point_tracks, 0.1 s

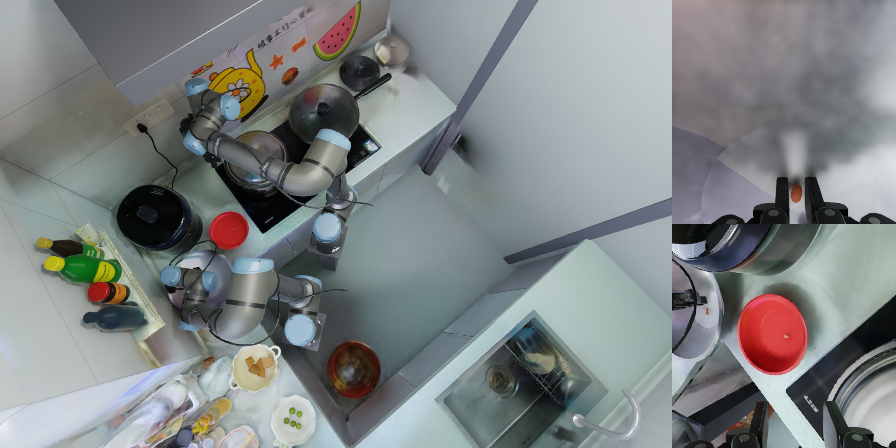R -478 -246 1347, -5 69 72, 10 -72 69, 40. L -607 274 1545, 1 26 96, -14 -95 26, 14. Camera 1582, 0 -27 -96
0: (209.7, 136.1, 1.260)
1: (213.7, 166.9, 1.326)
2: (218.9, 158.1, 1.367)
10: (192.8, 281.0, 1.430)
11: (203.5, 280.0, 1.550)
12: (203.8, 287.4, 1.541)

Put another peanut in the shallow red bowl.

0: (209.7, 136.1, 1.260)
1: (213.6, 166.9, 1.326)
2: (218.9, 158.0, 1.367)
10: (193.0, 281.0, 1.430)
11: (203.7, 280.9, 1.549)
12: (203.9, 286.5, 1.542)
